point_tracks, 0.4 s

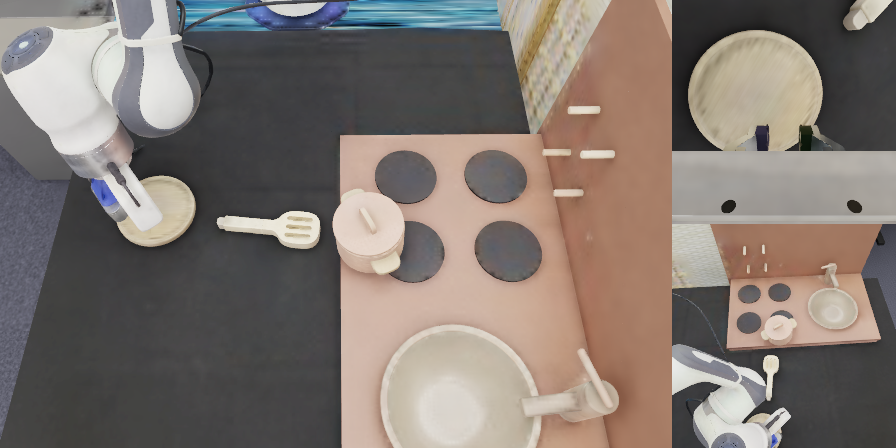R -305 -29 795, 16 61 78, 59 57 -57, 25. Camera 749, -1 -45 -89
0: (100.7, 150.1, 0.702)
1: (135.2, 197.6, 0.808)
2: (146.0, 213.6, 0.782)

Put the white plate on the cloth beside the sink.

0: (82.3, 127.7, 0.739)
1: (117.3, 173.9, 0.848)
2: (134.4, 185.0, 0.825)
